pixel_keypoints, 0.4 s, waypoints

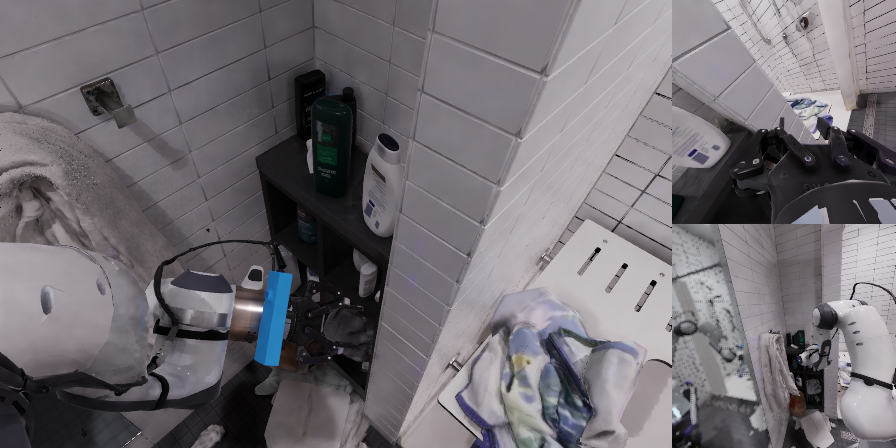R 34 181 758, 95 17 27, -14 98 -12, 61. Camera 824, 0 -64 -76

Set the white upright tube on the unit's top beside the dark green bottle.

R456653633506605656517659636
